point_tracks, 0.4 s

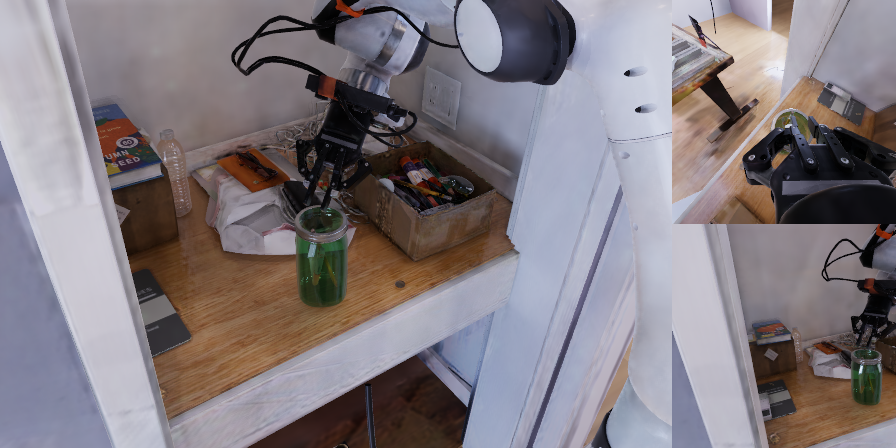R -31 -38 967, -36 93 -11, -92 -33 21, 26. Camera 756, 0 -80 -60
0: (343.0, 133.8, 0.980)
1: (329.8, 205.3, 0.962)
2: (304.0, 196.2, 0.972)

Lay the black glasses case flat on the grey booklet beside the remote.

0: (328.6, 105.4, 0.981)
1: (333.4, 180.7, 0.998)
2: (292.4, 171.2, 0.999)
